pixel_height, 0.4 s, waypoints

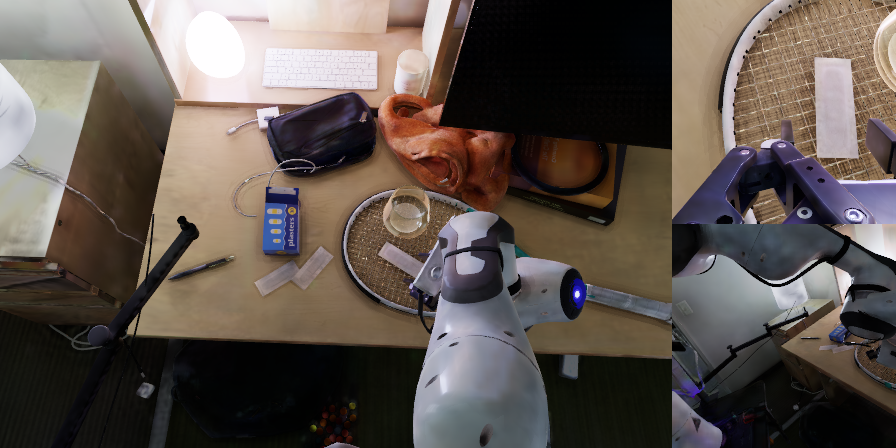R 154 912 300, -48 80 36, 53 -6 84, 56. Camera 967, 0 92 40, 100 0 0

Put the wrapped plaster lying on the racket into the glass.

R415263045499506508499
